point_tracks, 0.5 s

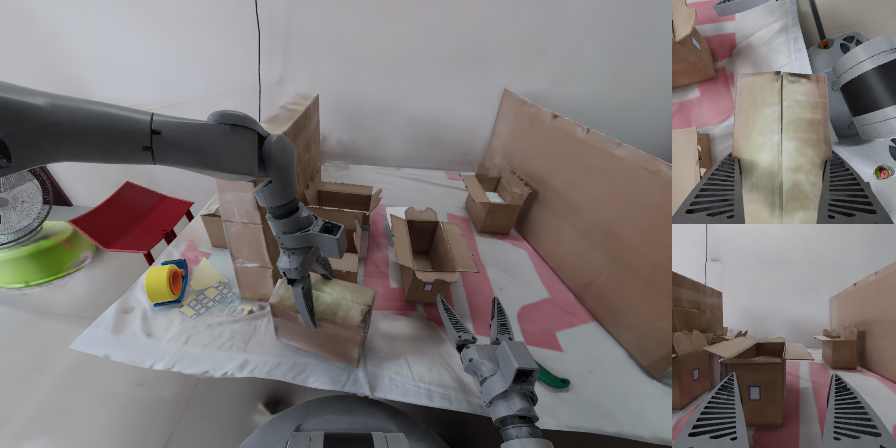R 309 181 636, 4 -62 79, 100 4 -2, 119. L -32 171 603, 24 81 53, -33 58 -74, 111. Base. Camera 669, 1 -79 -62
0: (488.0, 351.4, 0.542)
1: (437.7, 299.7, 0.638)
2: (497.5, 302.2, 0.635)
10: (306.0, 260.6, 0.539)
11: (310.0, 326.0, 0.554)
12: (331.9, 279.1, 0.652)
base: (0.000, 0.000, 0.000)

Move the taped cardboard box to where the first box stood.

0: (497.9, 350.5, 0.538)
1: (445.6, 298.7, 0.634)
2: (506.1, 301.2, 0.631)
10: (320.7, 263.0, 0.535)
11: (329.8, 319.9, 0.566)
12: (340.8, 286.7, 0.634)
